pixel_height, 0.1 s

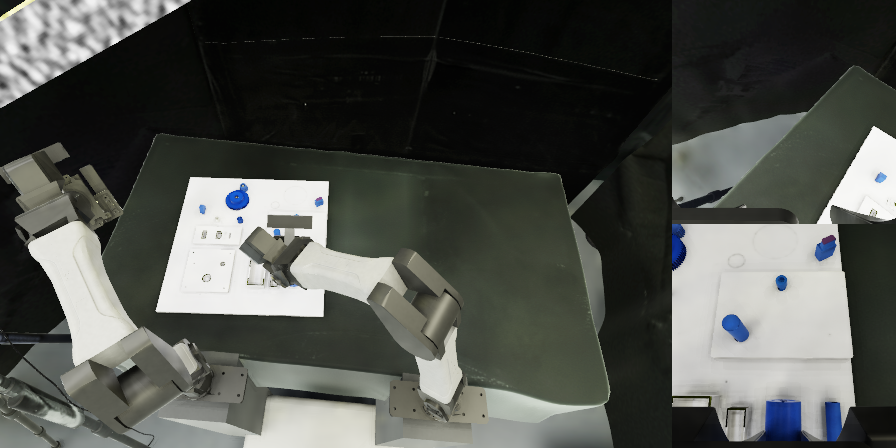R -79 857 375, -1 81 59, 100 2 -1, 28. L -453 665 393, -44 68 59, 80 -1 60, 72. Camera 899, 2 86 51, 100 -3 0

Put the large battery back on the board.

R293272041500499499519 L092221234500500500502
